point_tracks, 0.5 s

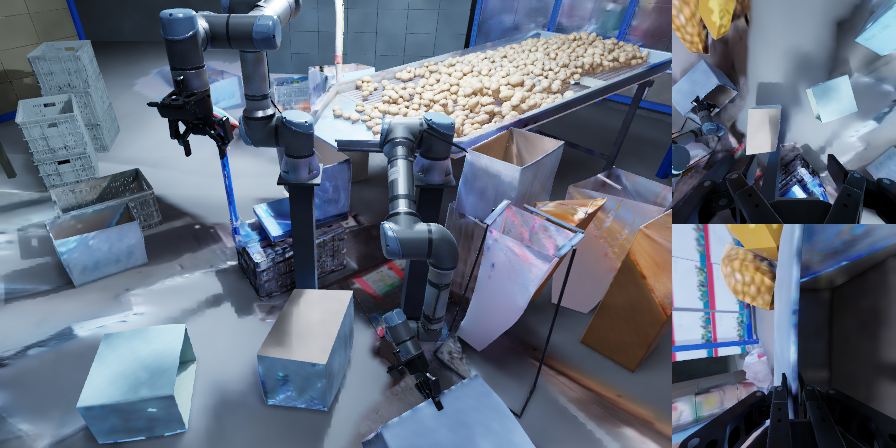R 322 578 1294, 41 85 -34, -25 46 85, 15. L -323 -166 1013, 0 82 57, -98 -10 15, 88. Camera 1517, 0 -82 -57
0: (419.5, 369.7, 1.335)
1: (440.2, 405.9, 1.279)
2: (435.1, 406.8, 1.309)
10: (196.5, 109.8, 0.944)
11: (185.8, 155.5, 1.021)
12: (226.4, 158.9, 1.005)

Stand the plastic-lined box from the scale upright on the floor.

0: (434.5, 357.0, 1.230)
1: (452.4, 396.8, 1.201)
2: (448.5, 396.2, 1.219)
